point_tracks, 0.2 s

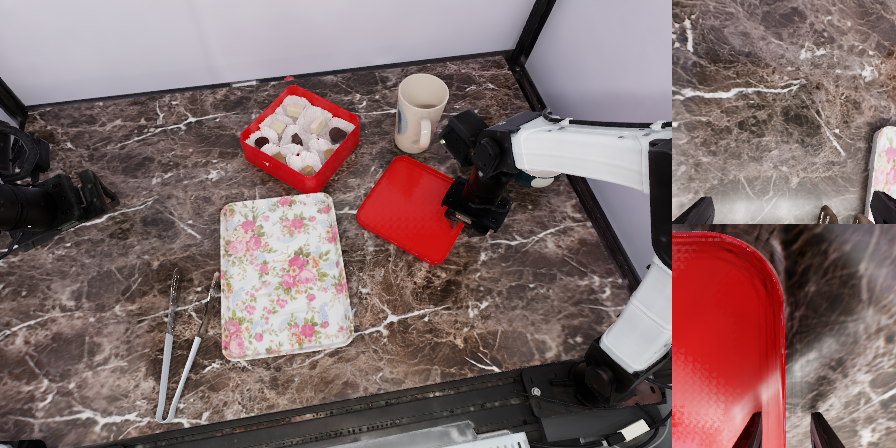R 235 6 794, 0 49 87, 84 47 -27, 30. L -388 -17 665, 13 2 99, 91 -40 -11, 95. Camera 716, 0 -48 -88
0: (482.9, 191.2, 0.689)
1: (451.3, 220.8, 0.800)
2: (476.2, 233.7, 0.787)
10: (18.2, 208.8, 0.546)
11: (117.0, 197.6, 0.659)
12: (54.1, 227.7, 0.672)

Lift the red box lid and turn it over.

0: (482.3, 191.1, 0.690)
1: (450.6, 220.4, 0.802)
2: (475.3, 233.3, 0.789)
10: (18.3, 208.6, 0.546)
11: (117.1, 197.5, 0.659)
12: (54.1, 227.5, 0.672)
